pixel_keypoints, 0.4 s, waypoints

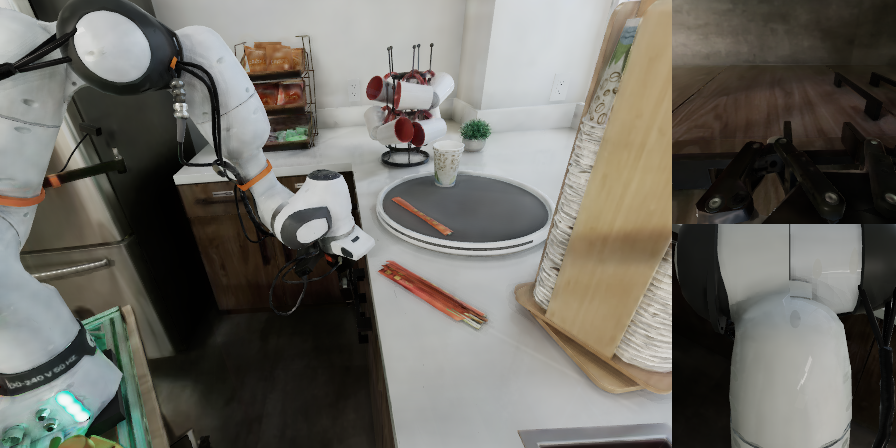R 36 184 853, 18 83 53, -1 -54 84, 53. Camera 456, -8 -86 -50

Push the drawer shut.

R512550499521620497518587504
